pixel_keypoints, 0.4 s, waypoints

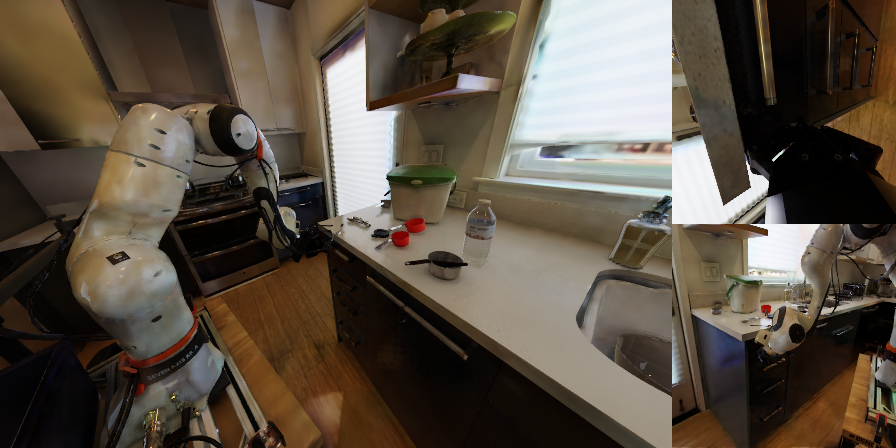R -56 135 945, 79 36 50, -48 87 12, 0. Camera 380, -9 -91 -41

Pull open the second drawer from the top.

R472559467496564466490578464
